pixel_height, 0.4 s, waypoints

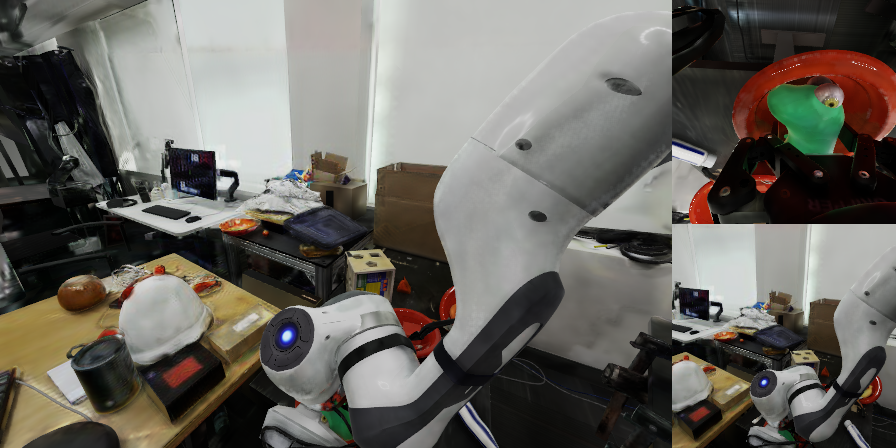R 17 528 344, 21 90 37, -89 2 45, 77. Camera 565, 0 36 93, 100 -1 0

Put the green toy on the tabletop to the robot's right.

R340400036499499503457
